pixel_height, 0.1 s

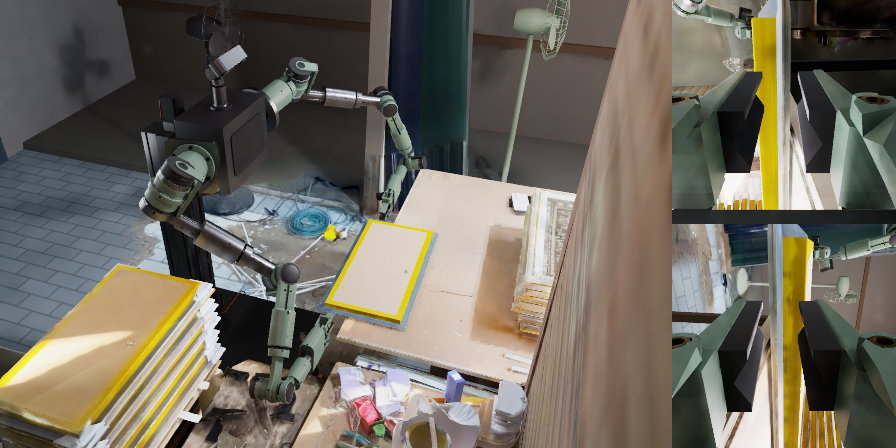R -20 1254 1311, 32 15 94, 5 -99 14, 17. L 181 1256 1905, -32 15 -94, 4 99 14, 18. Camera 1272, 0 56 83, 100 0 0

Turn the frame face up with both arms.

R330320015500500500502 L382215014500500500502
